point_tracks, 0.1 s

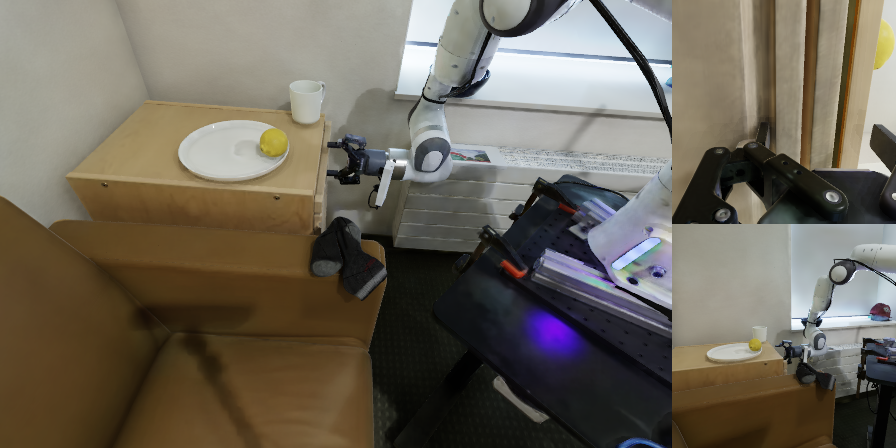R -29 -181 908, -100 -7 -5, 9 -71 -70, 89. Camera 662, 6 -71 -70
0: (368.3, 162.5, 0.914)
1: (324.2, 174.9, 0.946)
2: (326.8, 141.5, 0.870)

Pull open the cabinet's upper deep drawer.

0: (364.0, 163.1, 0.916)
1: (320.8, 176.7, 0.950)
2: (321.8, 143.6, 0.874)
